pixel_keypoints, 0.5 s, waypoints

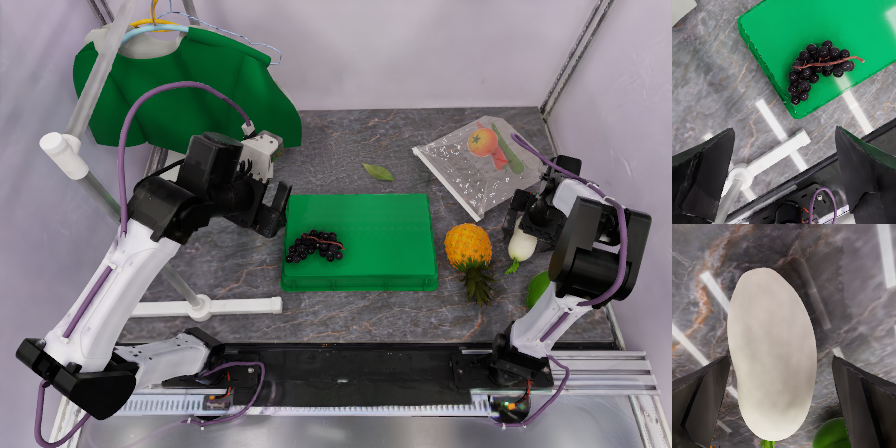R 458 37 1024, 14 28 95, 90 35 -24, 84. L -135 -27 781, 39 -13 91, 85 43 -30, 84. Camera 942, -3 -50 -87

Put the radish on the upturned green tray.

R703502500681519492695526508 L386490500451498499405460501
